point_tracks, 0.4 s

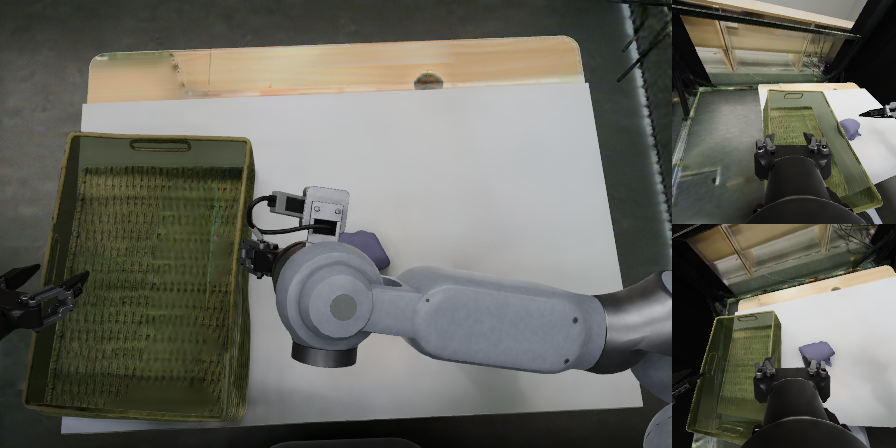R -64 31 954, -19 -11 98, 98 8 20, 70. L -339 59 944, 27 -35 90, 96 11 -25, 69. Camera 1088, 0 -32 -95
0: (297.7, 264.6, 0.837)
1: (248.0, 246.3, 0.945)
2: (320.2, 251.4, 0.963)
10: (-5.5, 317.1, 0.837)
11: (91.9, 276.8, 0.933)
12: (28.5, 267.8, 0.955)

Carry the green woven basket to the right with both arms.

0: (273.0, 266.8, 0.839)
1: (229.3, 249.3, 0.949)
2: (297.8, 255.3, 0.965)
10: (-24.8, 323.1, 0.838)
11: (71.4, 278.6, 0.936)
12: (8.1, 274.5, 0.956)
